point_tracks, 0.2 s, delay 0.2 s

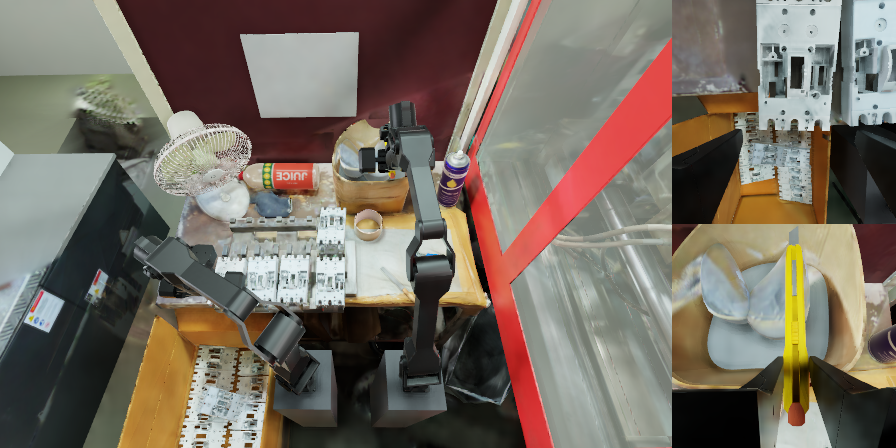R 148 -159 969, -3 0 100, 100 -4 3, 15. L -295 164 874, 6 38 92, 100 2 -7, 80. Camera 978, -2 -53 -85
0: (400.5, 156.5, 0.849)
1: (384.7, 164.9, 0.969)
2: (397.7, 164.5, 0.970)
10: (192.9, 279.9, 0.764)
11: (234.2, 292.6, 0.871)
12: (193.9, 291.1, 0.878)

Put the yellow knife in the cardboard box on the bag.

0: (391.1, 149.7, 0.916)
1: (381.6, 154.8, 1.035)
2: (388.6, 154.6, 1.035)
10: (193.1, 279.8, 0.764)
11: (234.4, 292.6, 0.871)
12: (193.9, 291.0, 0.878)
